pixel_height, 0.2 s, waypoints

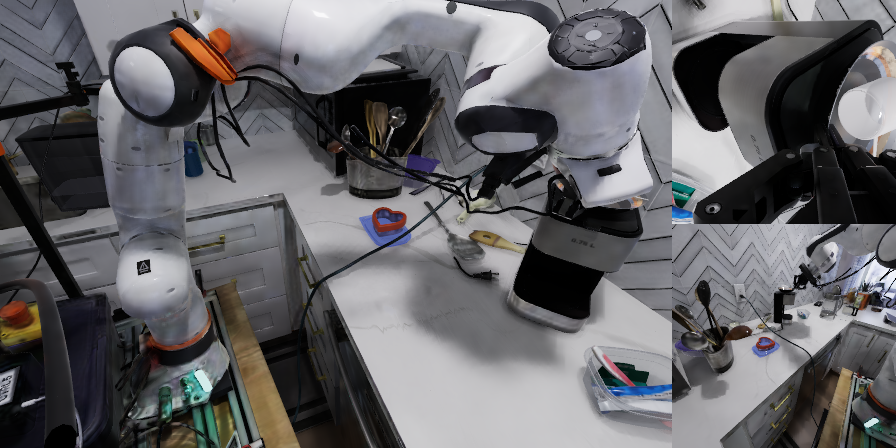R 408 288 474, 52 74 42, 58 -67 47, 4. Camera 572, -1 57 82, 100 2 0

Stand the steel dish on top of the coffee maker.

R586202283500499500496
